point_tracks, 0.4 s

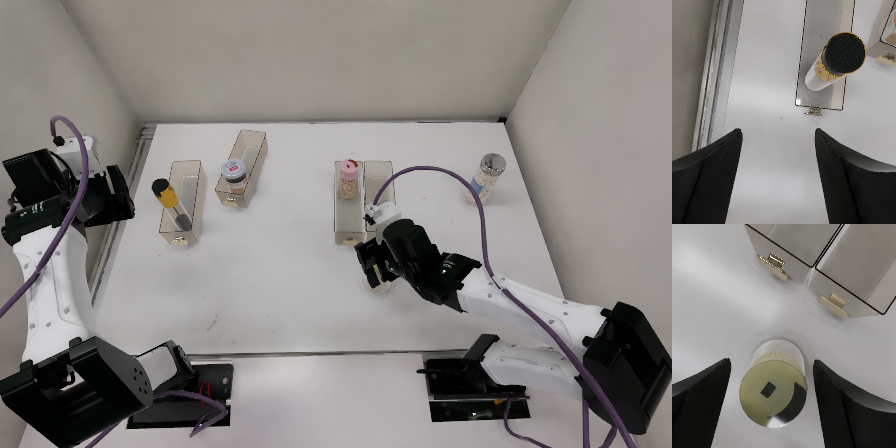R 91 80 834, -41 -20 89, 84 -45 29, 71. L -445 -35 744, -16 -29 94, 98 -17 11, 64. Camera 849, 1 -52 -85
0: (408.1, 276.8, 0.727)
1: (360.1, 269.5, 0.820)
2: (393.1, 250.0, 0.847)
10: (84.9, 224.0, 0.631)
11: (135.1, 203.0, 0.749)
12: (91.2, 210.0, 0.739)

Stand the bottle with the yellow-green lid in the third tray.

0: (409.5, 278.0, 0.731)
1: (364.8, 269.4, 0.827)
2: (390.5, 253.4, 0.849)
10: (84.9, 224.1, 0.631)
11: (135.3, 203.1, 0.749)
12: (91.0, 210.2, 0.739)
